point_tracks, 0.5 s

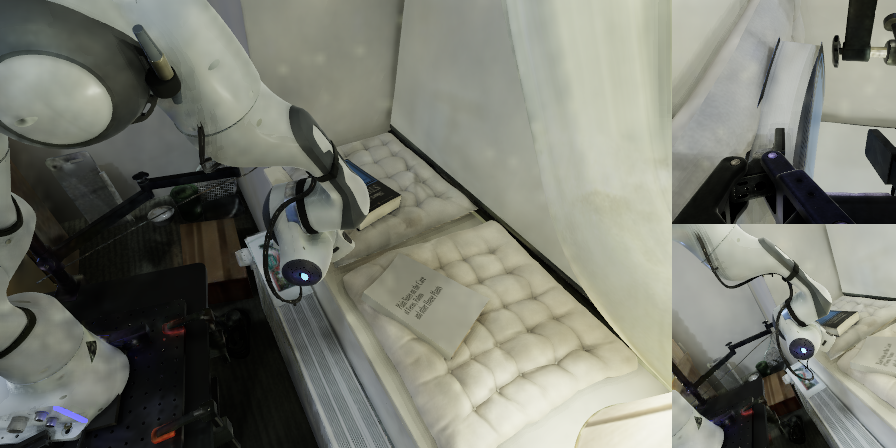R -20 -84 897, 12 -52 85, 4 -85 -52, 59. Camera 688, 0 -71 -70
0: (320.4, 214.3, 0.796)
1: (327.6, 204.6, 0.918)
2: (328.4, 176.2, 0.876)

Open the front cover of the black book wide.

0: (327.7, 190.4, 0.768)
1: (335.4, 184.5, 0.891)
2: (336.7, 154.1, 0.850)
